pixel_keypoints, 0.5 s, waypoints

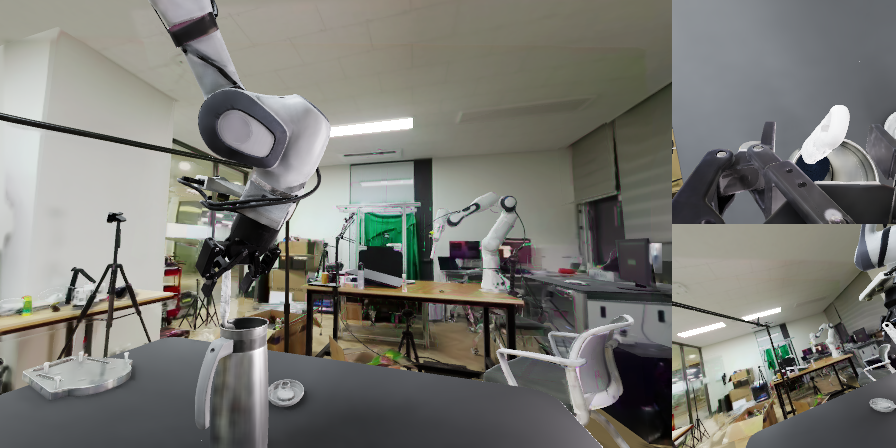R -198 118 481, -48 85 21, 57 12 81, 70. Camera 366, 1 -100 9

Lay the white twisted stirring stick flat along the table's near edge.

R419514496377599530402596464
